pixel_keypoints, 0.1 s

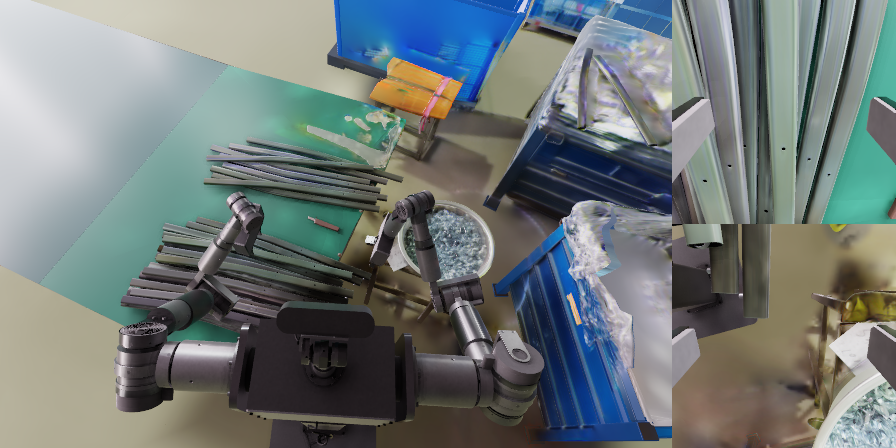R 138 105 1339, -18 49 85, 32 -79 52, 80. L -284 66 1349, -1 44 90, 25 -87 43, 71. Camera 1345, 3 -49 -87

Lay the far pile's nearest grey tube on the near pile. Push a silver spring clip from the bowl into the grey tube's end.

R549522500536565498543526502 L415493486426500489415538481
